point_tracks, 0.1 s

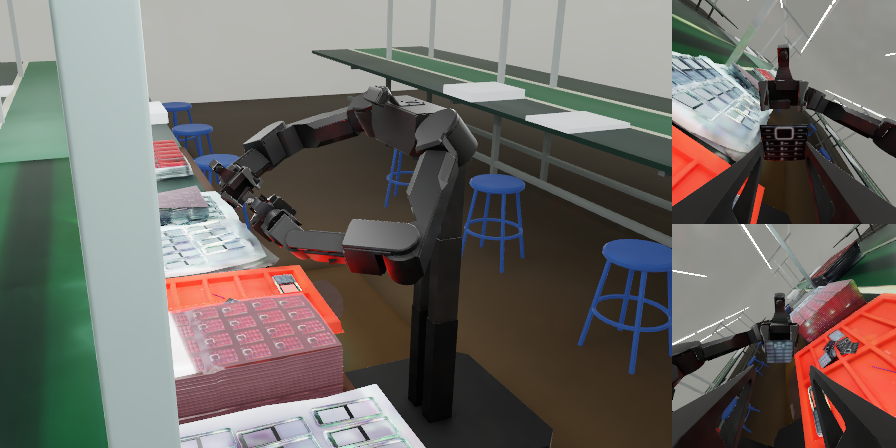R -237 -76 1858, 37 34 -87, -67 74 1, 63. L -186 -38 1795, -39 -32 86, 66 -75 2, 47. Base. Camera 812, 0 -94 -34
0: (236.8, 182.9, 1.962)
1: (258.0, 184.3, 1.858)
2: (237.1, 207.3, 1.858)
10: (278.9, 223.9, 1.692)
11: (272.6, 199.5, 1.796)
12: (255.6, 218.9, 1.794)
base: (0.000, 0.000, 0.000)

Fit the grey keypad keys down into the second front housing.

0: (236.8, 182.9, 1.956)
1: (257.9, 183.9, 1.851)
2: (236.7, 207.0, 1.851)
10: (278.6, 223.2, 1.695)
11: (271.8, 199.1, 1.799)
12: (255.7, 217.1, 1.798)
base: (0.000, 0.000, 0.001)
